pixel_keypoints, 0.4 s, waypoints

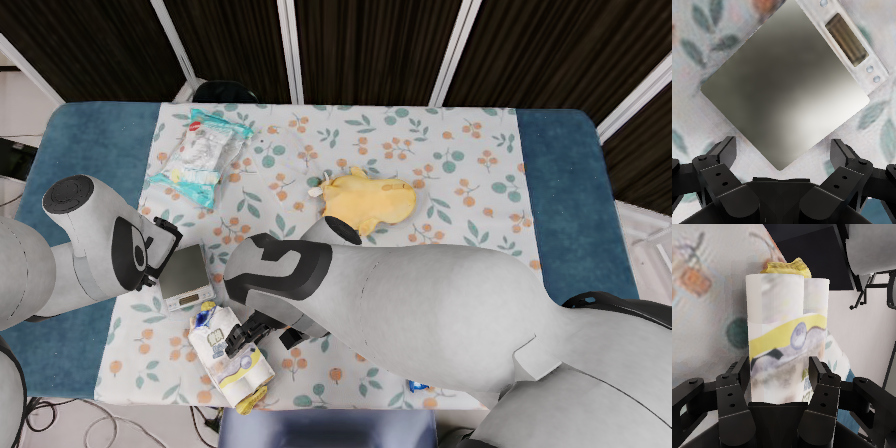R -175 229 768, -57 67 47, -55 12 -83, 52. L -371 83 860, 0 38 92, -38 86 -35, 85. Camera 842, 0 -38 -92

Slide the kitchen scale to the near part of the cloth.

R442620461413671441401680483
